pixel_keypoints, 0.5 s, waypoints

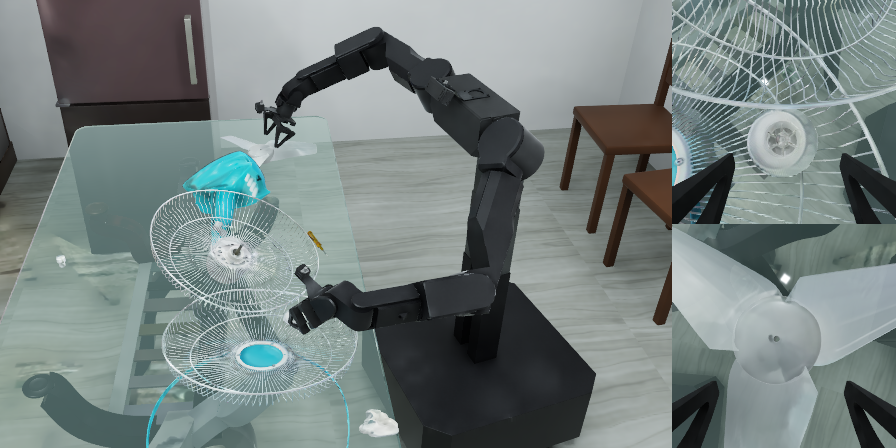R -216 -291 2439, -44 84 33, -42 -52 75, 99. L -74 215 1721, -50 31 81, 70 -41 59, 82. Camera 1201, 0 -83 -56

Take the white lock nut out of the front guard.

R456309493447368490433344493 L489621507481621508448654505
